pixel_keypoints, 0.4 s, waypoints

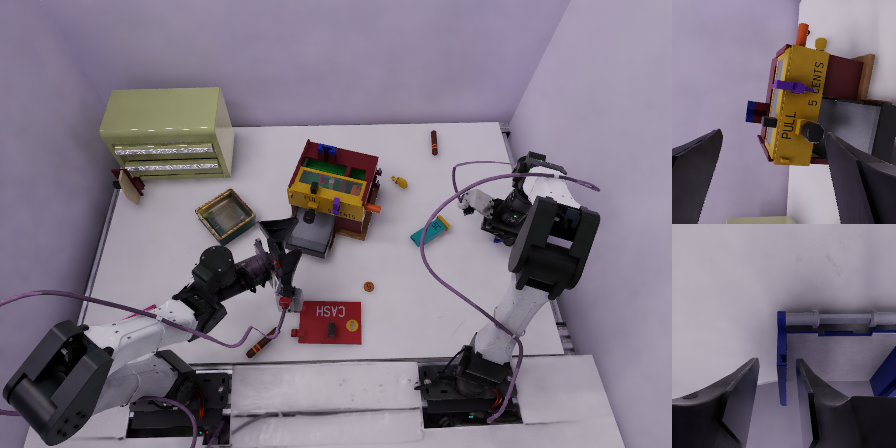R 431 32 1048, -7 48 87, 30 -82 48, 32. L -82 31 874, 86 -37 34, 5 74 67, 86. Camera 958, 1 -51 -86

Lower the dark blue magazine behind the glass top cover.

R691485511667531512669509508 L408557500464550502458492498
